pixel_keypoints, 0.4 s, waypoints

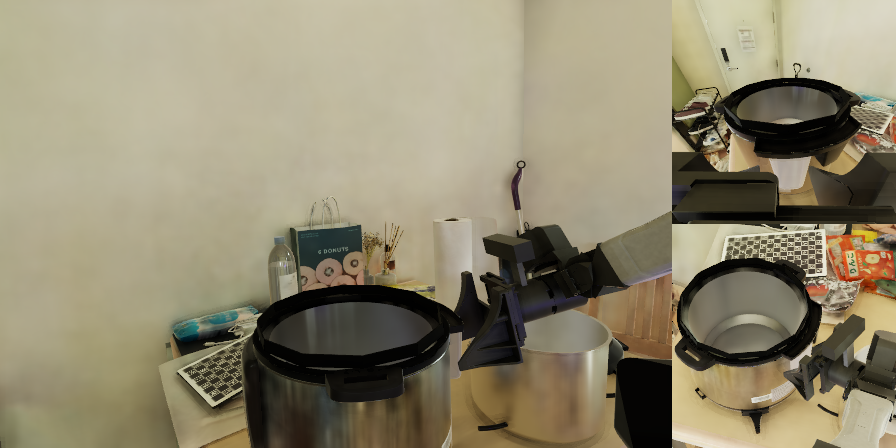R 176 187 540, -96 27 -4, -6 -8 100, 74. Camera 434, -6 -99 -13

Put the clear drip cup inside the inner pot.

R694647510629702521607663510
